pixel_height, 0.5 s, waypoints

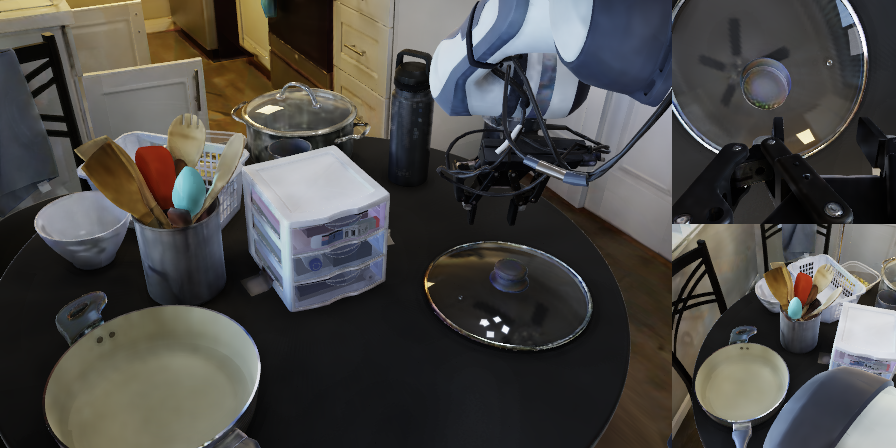R 238 550 825, -4 100 4, -100 -3 -2, 59. Camera 702, 0 56 83, 100 0 0

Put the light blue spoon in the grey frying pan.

R375166269517534506501
